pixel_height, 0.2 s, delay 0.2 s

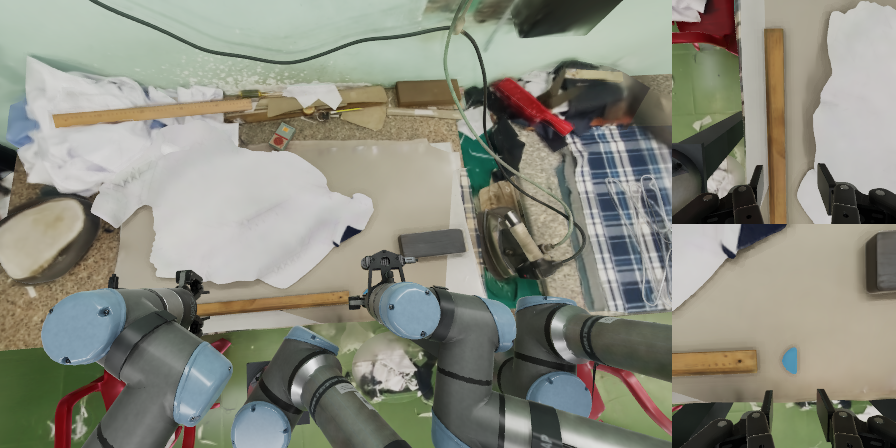R 120 721 -37, 0 100 0, 100 0 5, 40. L -254 643 -46, 0 100 0, -8 0 100, 49. Camera 849, 4 98 20, 100 -4 0

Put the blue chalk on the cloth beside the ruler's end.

R374299126500500500499 L203305206500500500501
